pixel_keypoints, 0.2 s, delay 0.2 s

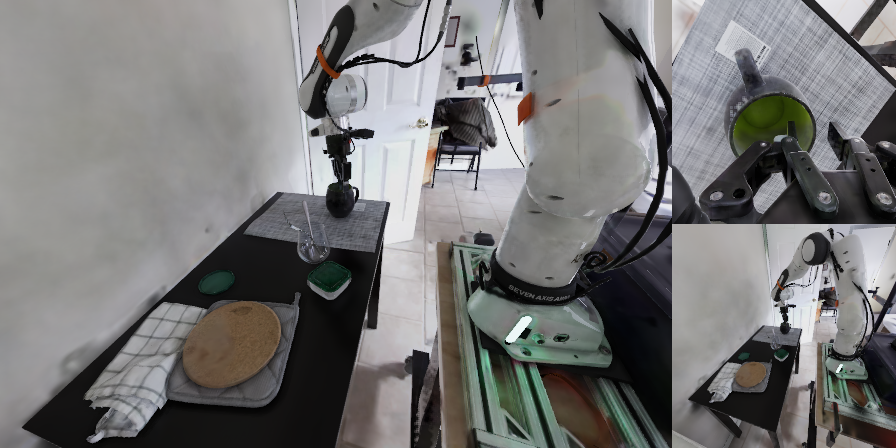R 26 -122 848, 13 92 37, 29 32 -90, 35. Camera 479, -4 -84 -54

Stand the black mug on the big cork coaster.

R504403508505454514511460505
